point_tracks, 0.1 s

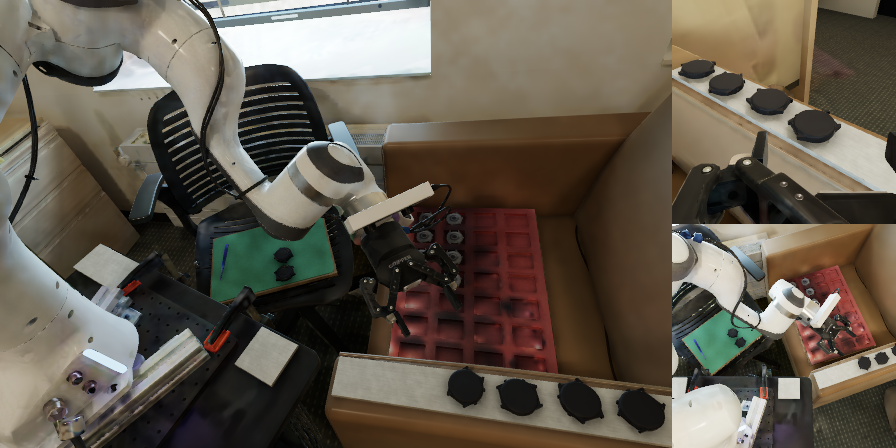R 144 144 579, 45 78 -43, -89 41 -18, 85. Camera 545, -19 -68 -71
0: (392.7, 255.2, 0.631)
1: (464.1, 305.9, 0.589)
2: (403.6, 338.5, 0.570)

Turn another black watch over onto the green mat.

0: (397.9, 267.7, 0.624)
1: (471.4, 319.1, 0.573)
2: (408.6, 352.3, 0.556)
